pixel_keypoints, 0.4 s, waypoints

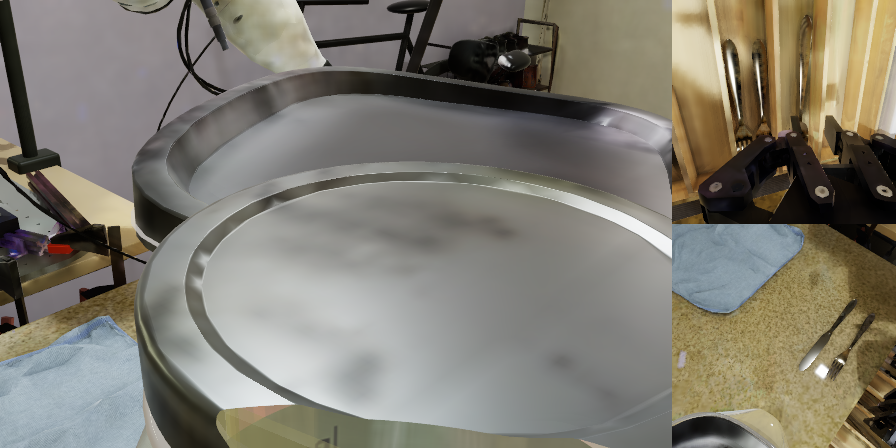R 181 135 1063, 19 96 20, 67 3 -74, 28. Camera 530, 0 -91 -42

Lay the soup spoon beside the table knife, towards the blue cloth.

R611526505611639503636645507
